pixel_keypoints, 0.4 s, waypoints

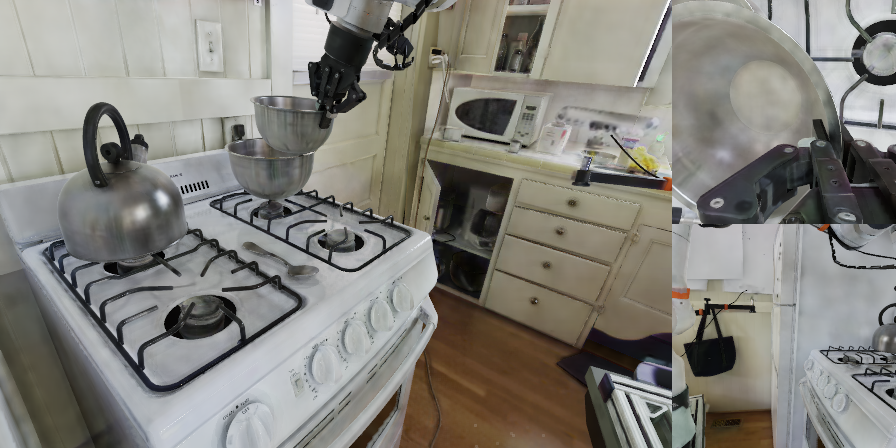R -25 -196 649, -33 73 59, 66 63 -41, 9. Camera 330, 4 -90 -42

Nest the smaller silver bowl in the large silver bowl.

R476257621457338609463346616
